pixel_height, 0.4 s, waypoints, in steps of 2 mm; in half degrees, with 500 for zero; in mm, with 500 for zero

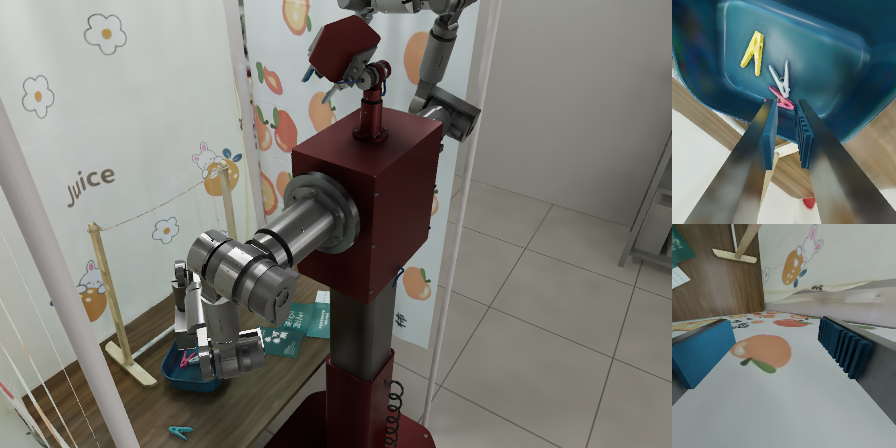R -55 509 1382, -48 82 30, -66 -57 49, 74. L -390 1035 920, -13 98 17, 19 19 -96, 14. Camera 1142, 0 58 82, 100 0 0

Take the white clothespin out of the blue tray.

R316089316500500500500 L210355017499499500499
